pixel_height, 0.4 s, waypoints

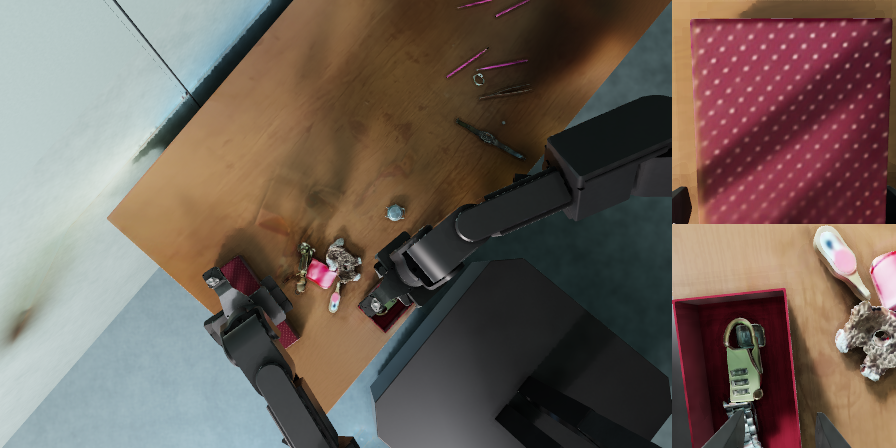R 93 910 -12, -26 93 -24, -64 2 77, 33. L -152 965 -49, -19 94 28, 81 -1 59, 86. Camera 981, 0 100 9, 100 0 0

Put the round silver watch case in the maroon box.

R398213059519540471517 L247303016500500500501
